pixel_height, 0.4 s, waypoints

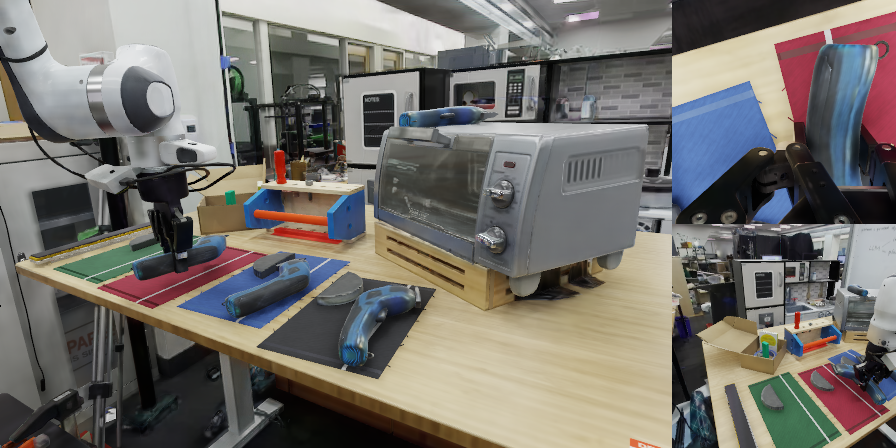R -291 254 694, 0 100 -2, -66 1 75, 34. Camera 305, -1 28 96, 100 5 0

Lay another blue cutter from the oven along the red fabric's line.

R175272032502504499466
